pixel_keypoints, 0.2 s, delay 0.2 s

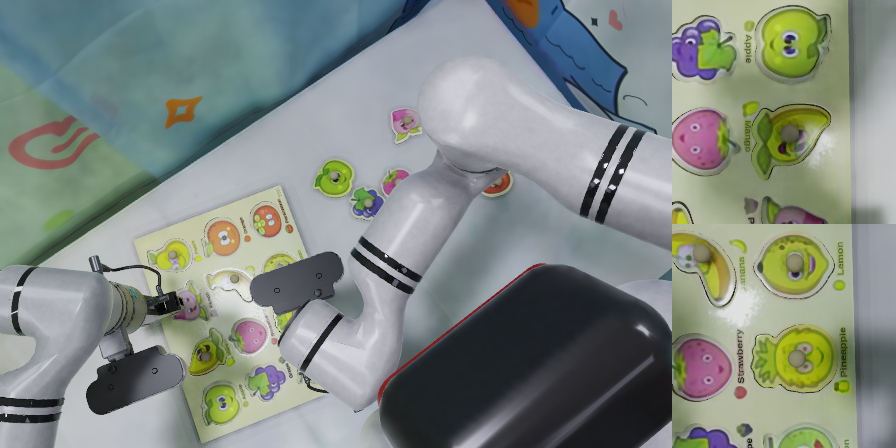R 5 179 796, 3 25 97, 94 -35 6, 33. L -238 120 808, 0 17 98, -94 34 -6, 40. Camera 864, 0 -17 -99

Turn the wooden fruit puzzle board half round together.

R503694526486711522525686523 L299627523305643519349619519
